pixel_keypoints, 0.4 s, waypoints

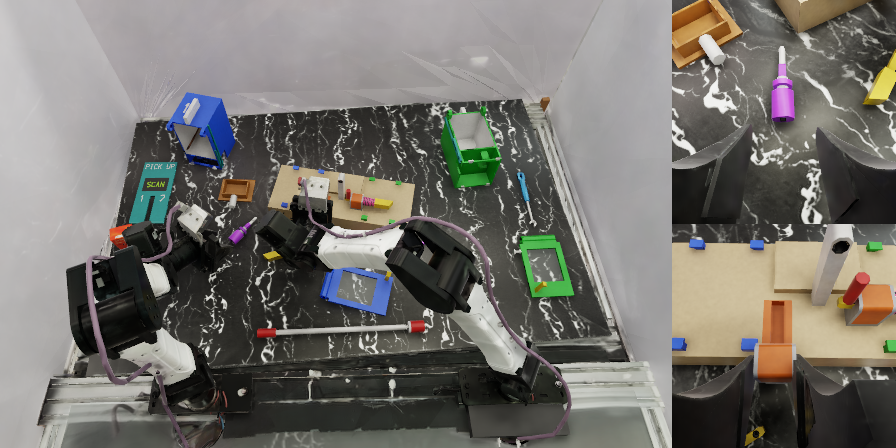R -40 -24 1062, 19 -61 77, 98 15 -13, 30. L -264 38 1052, 59 -45 66, 78 53 -33, 50. Camera 967, -3 -51 -86

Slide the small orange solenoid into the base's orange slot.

R470531503475479501490483503 L342565500397538499374511501
